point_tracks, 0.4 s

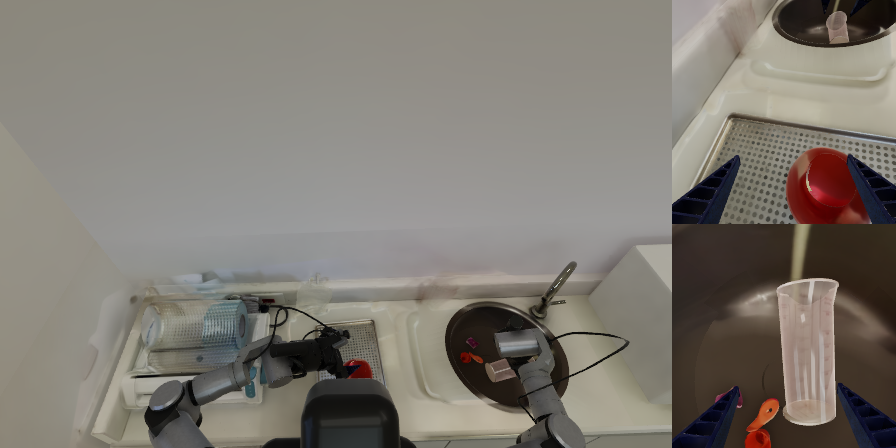R 601 460 1212, 36 42 83, 24 82 -52, 84. L 54 397 1096, 80 11 59, 33 74 -58, 93. Camera 1191, -3 -69 -72
0: (511.5, 352.9, 1.112)
1: (502.4, 341.9, 1.239)
2: (517.2, 372.4, 1.185)
10: (321.6, 355.0, 1.025)
11: (359.8, 368.7, 1.063)
12: (346.9, 334.2, 1.129)

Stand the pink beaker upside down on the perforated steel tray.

0: (512.4, 355.0, 1.123)
1: (505.2, 344.2, 1.248)
2: (520.4, 374.8, 1.192)
10: (319.6, 355.7, 1.027)
11: (359.8, 365.5, 1.062)
12: (345.6, 331.8, 1.126)
